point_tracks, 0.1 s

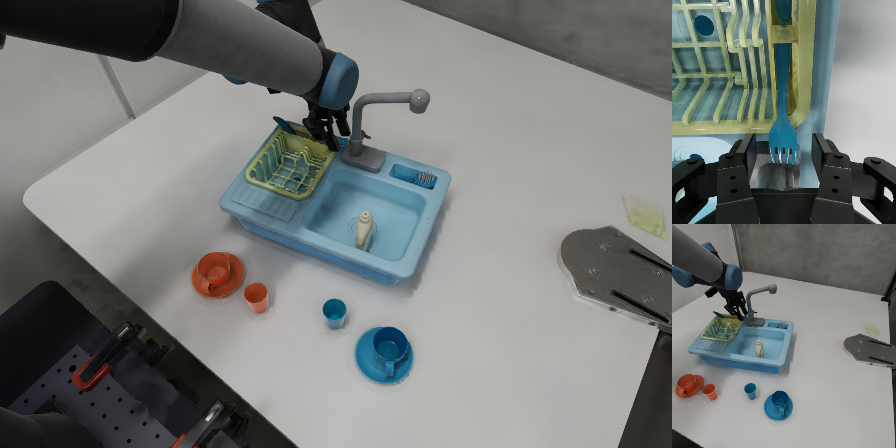R 5 -177 883, 33 68 65, 44 -72 53, 42. Camera 742, 0 -59 -81
0: (316.8, 83.0, 0.805)
1: (331.6, 145.7, 0.867)
2: (345.0, 126.8, 0.900)

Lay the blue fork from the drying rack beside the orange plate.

0: (317.2, 85.2, 0.806)
1: (336.5, 141.4, 0.879)
2: (341.1, 134.7, 0.890)
